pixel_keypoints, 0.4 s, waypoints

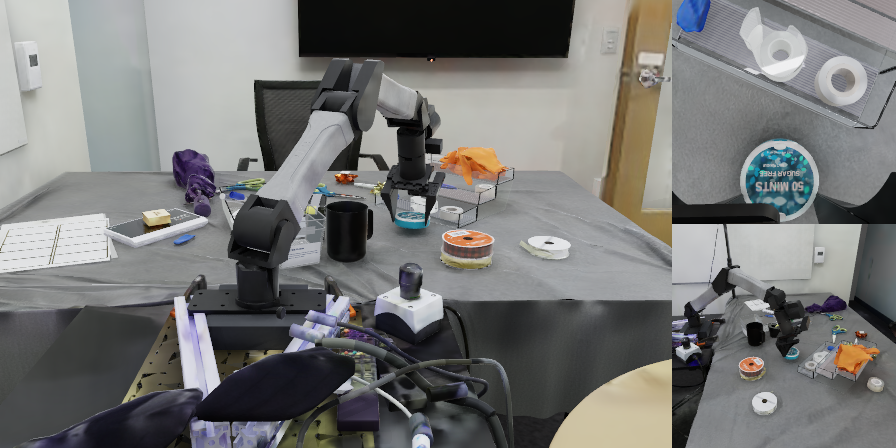R 160 -12 1367, 11 79 61, 94 12 -33, 67. Camera 465, 0 -95 -32

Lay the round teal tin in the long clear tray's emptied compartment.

R507358443492432440525432459
